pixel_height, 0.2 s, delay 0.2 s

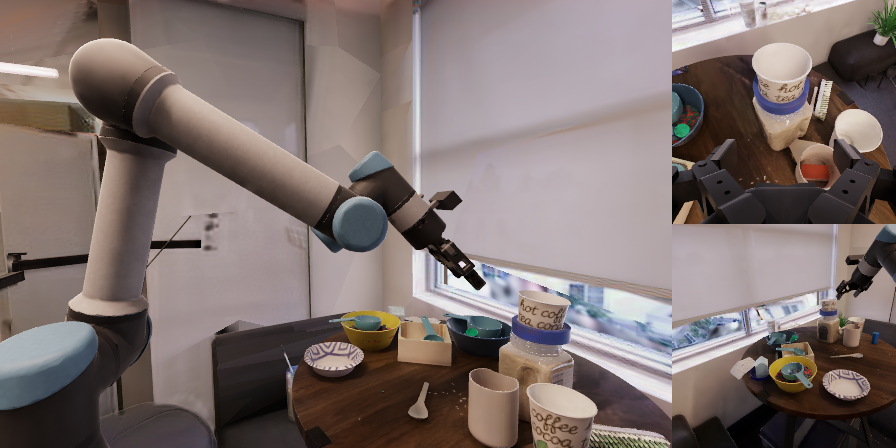R 253 147 620, 67 74 0, 0 0 -100, 85. Camera 414, 0 6 100, 100 1 0

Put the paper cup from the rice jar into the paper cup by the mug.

R506304216500500471501
